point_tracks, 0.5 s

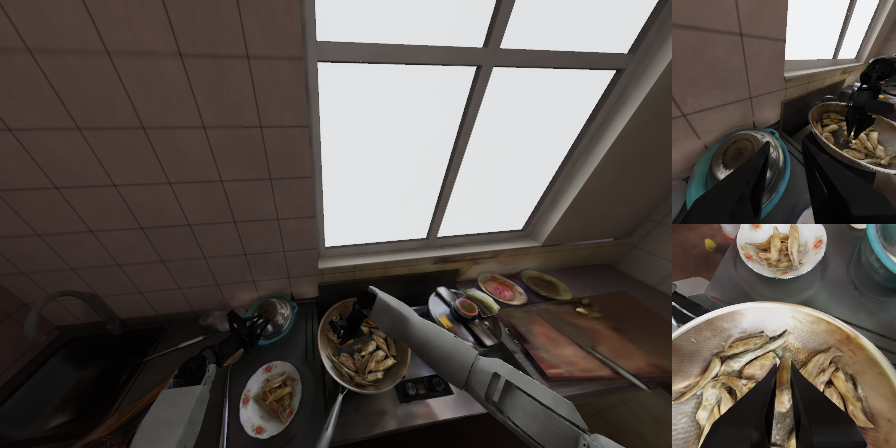R 18 450 723, -48 85 20, -49 -46 74, 15. L -256 337 662, 56 -28 78, 82 23 -52, 39. Base. Camera 870, 0 -86 -51
0: (356.5, 317.7, 0.698)
1: (343.1, 345.4, 0.710)
2: (338.4, 336.9, 0.736)
10: (229.0, 346.7, 0.568)
11: (268.6, 324.1, 0.646)
12: (258.1, 315.8, 0.677)
base: (0.000, 0.000, 0.000)

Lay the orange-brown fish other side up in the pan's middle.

0: (367.2, 309.1, 0.690)
1: (348.5, 336.3, 0.690)
2: (344.1, 328.3, 0.714)
10: (242.7, 353.6, 0.573)
11: (282.5, 332.6, 0.632)
12: (273.3, 321.7, 0.670)
base: (0.000, 0.000, -0.001)
